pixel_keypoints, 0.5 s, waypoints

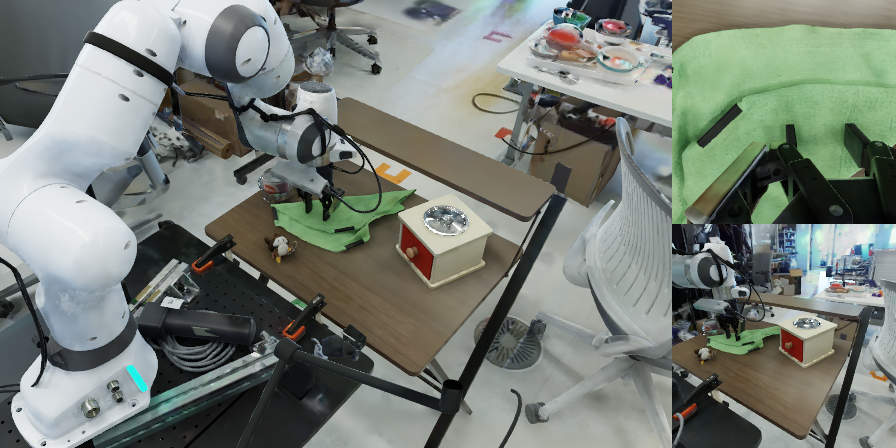R -45 -28 1403, -2 74 67, -84 -37 39, 48. Camera 939, 0 -74 -67

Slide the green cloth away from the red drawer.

R475422514487485515466473511
